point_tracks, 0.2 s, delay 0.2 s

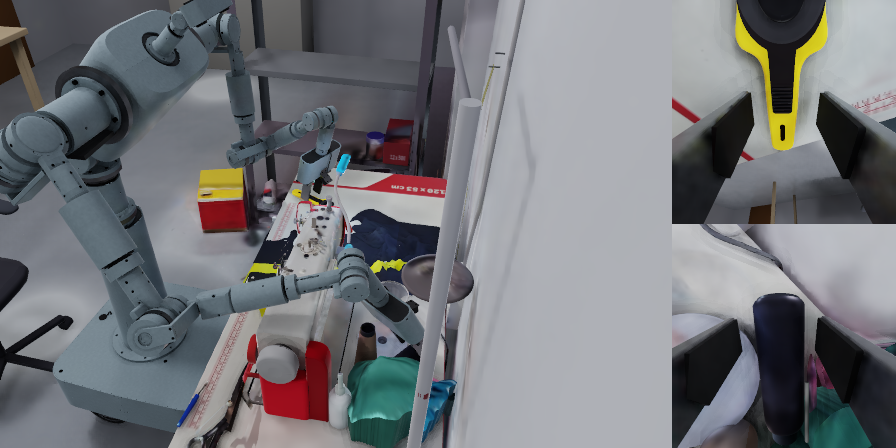R 173 266 1151, 47 65 60, 54 32 -78, 61. L -81 -101 1672, -21 67 71, -62 46 -63, 52. Camera 955, 0 -80 -60
0: (391.7, 314.2, 1.080)
1: (402.2, 334.6, 1.183)
2: (426.0, 352.8, 1.120)
10: (318.1, 164.9, 1.588)
11: (303.7, 197.6, 1.650)
12: (318.2, 188.2, 1.695)

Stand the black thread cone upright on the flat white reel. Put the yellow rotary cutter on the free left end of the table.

0: (395.0, 319.0, 1.093)
1: (410.8, 343.2, 1.180)
2: (422.7, 352.4, 1.149)
10: (316.8, 169.0, 1.600)
11: (306.7, 198.5, 1.676)
12: (313.0, 194.4, 1.695)
